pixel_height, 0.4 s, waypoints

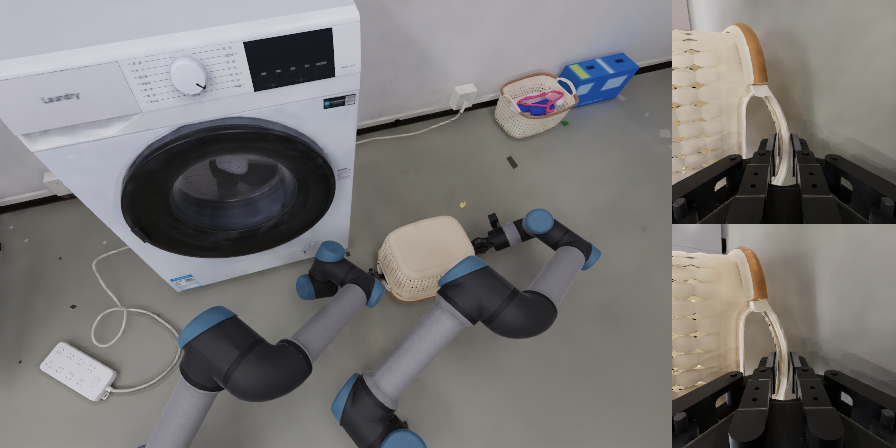R 442 1159 570, -86 48 -17, 45 88 16, 12. L 147 1159 474, 83 47 29, -45 88 -13, 13. Camera 1196, 0 86 51, 100 0 0

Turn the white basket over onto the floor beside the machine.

R460254028497500499498 L379279029496500500498
